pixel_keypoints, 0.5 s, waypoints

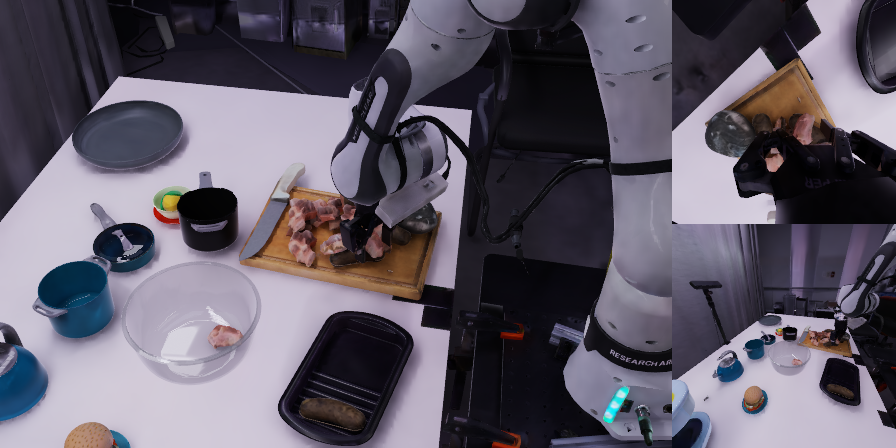R 69 46 1335, 3 76 65, -75 45 -49, 64. Camera 970, 0 -75 -66

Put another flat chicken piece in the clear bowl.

R539460502545529495529544511
